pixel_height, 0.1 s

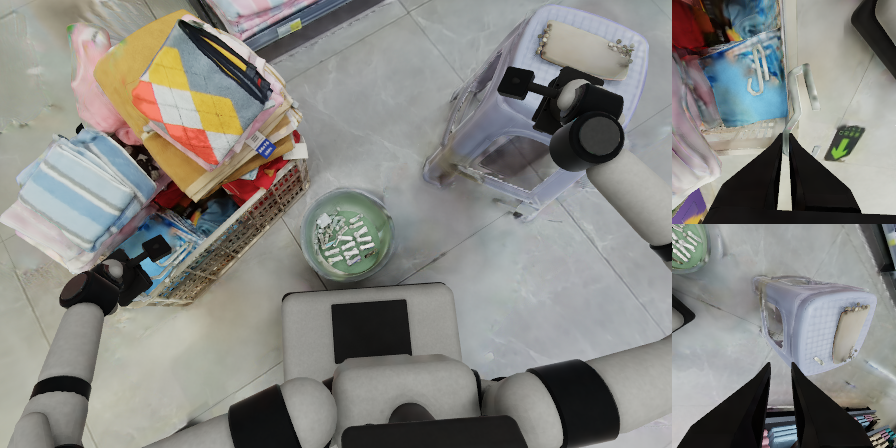R 377 640 344, 15 94 32, 39 -35 85, 23. L -425 869 67, 0 100 -1, 65 -1 -76, 7. Camera 1249, 0 98 22, 100 0 0

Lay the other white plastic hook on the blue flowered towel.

R547114609500500500501 L138280380499498499494
